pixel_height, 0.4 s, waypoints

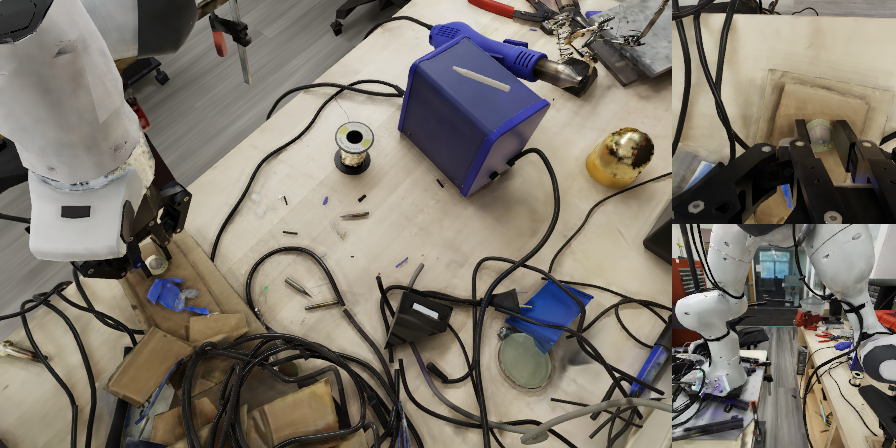R -220 500 204, -10 99 -6, 65 11 75, 25. Camera 555, 0 89 45, 100 0 0

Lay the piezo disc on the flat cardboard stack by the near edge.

R152257055500500500475
